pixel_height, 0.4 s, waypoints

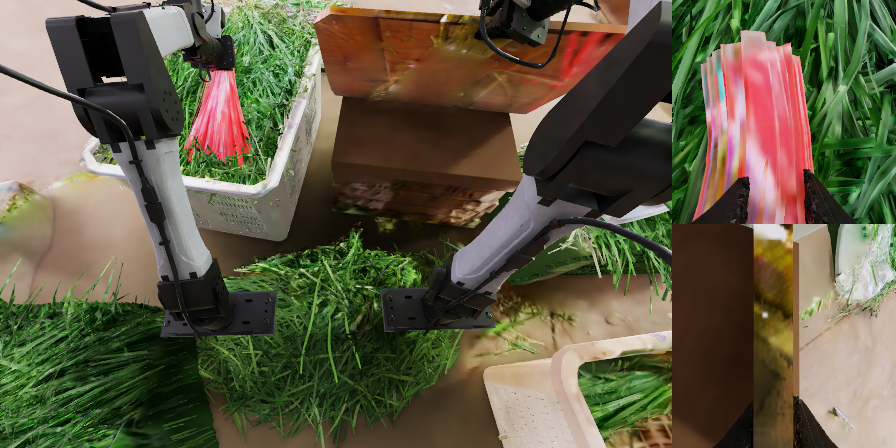R 251 265 497, -36 75 56, 13 -55 82, 16. L -285 448 690, -1 71 70, 100 -1 2, 24. Camera 840, 0 90 44, 100 0 0

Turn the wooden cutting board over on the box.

R477028573502498509484 L225062392500500500476
